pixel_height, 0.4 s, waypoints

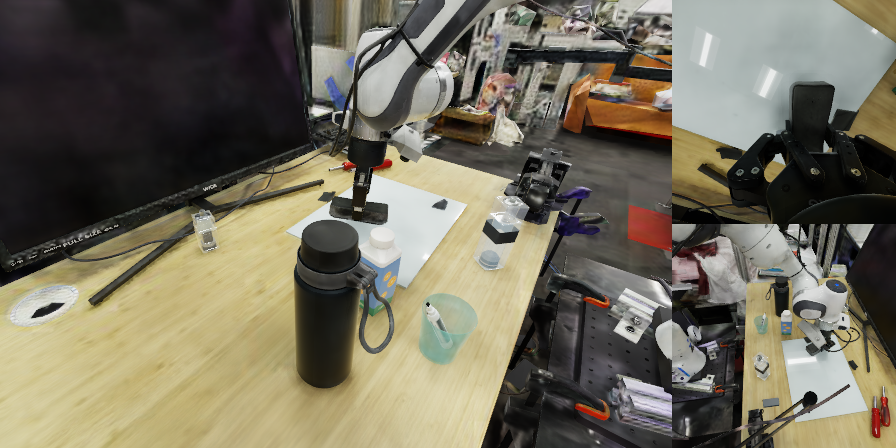R 69 383 637, -3 100 -3, -17 -3 -98, 48. Camera 448, 3 55 83, 100 -5 0

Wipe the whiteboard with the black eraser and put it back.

R333224022503501496460
